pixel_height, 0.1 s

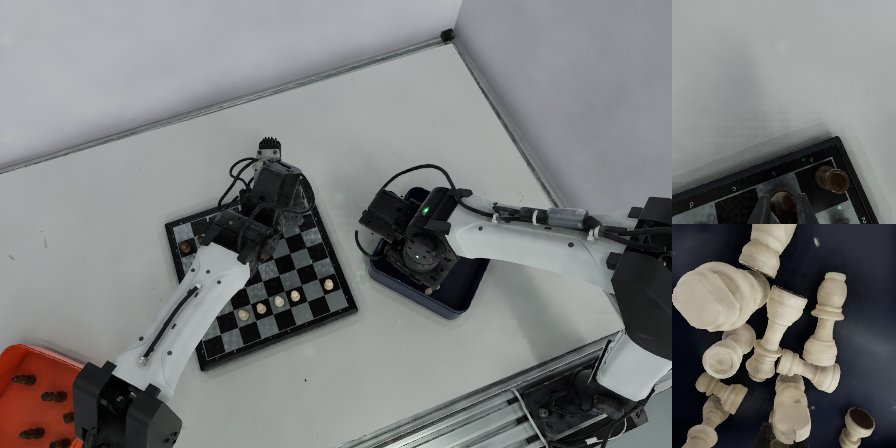R 141 740 228, 7 99 10, 77 0 -63, 10. L -109 715 361, -1 73 68, 100 -1 2, 14. Camera 771, 0 92 39, 100 0 0

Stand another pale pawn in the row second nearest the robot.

R417264042500500500490 L276190073502500499486
